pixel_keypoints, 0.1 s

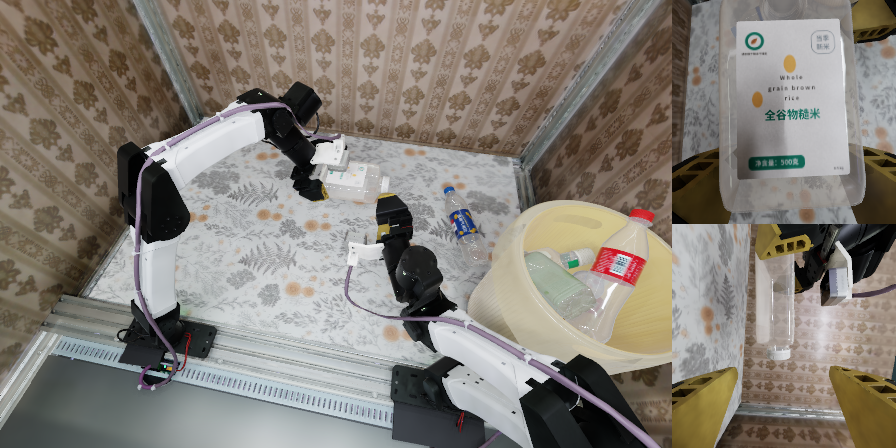R 102 -27 655, -18 -82 54, -10 -53 -84, 93. L -16 -105 740, 56 48 67, -25 87 -42, 84. Camera 751, 0 -54 -84

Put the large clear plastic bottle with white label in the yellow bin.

R561559516543502512542460499 L461384471492450485499418462
